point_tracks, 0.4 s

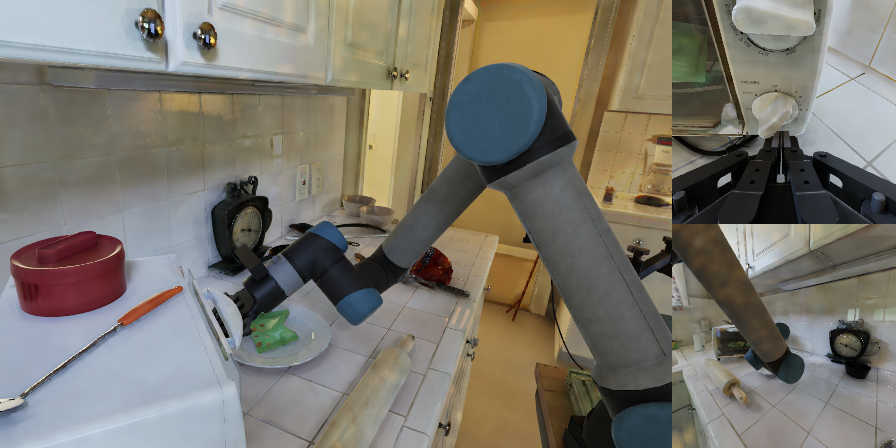R -230 199 720, -77 60 -23, -48 -30 83, 1. Camera 469, 6 -95 -31
0: (259.6, 294.2, 0.748)
1: (205.2, 341.5, 0.711)
2: (202.6, 335.1, 0.729)

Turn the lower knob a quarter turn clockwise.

0: (261.8, 296.0, 0.738)
1: (206.8, 343.8, 0.702)
2: (204.2, 337.6, 0.719)
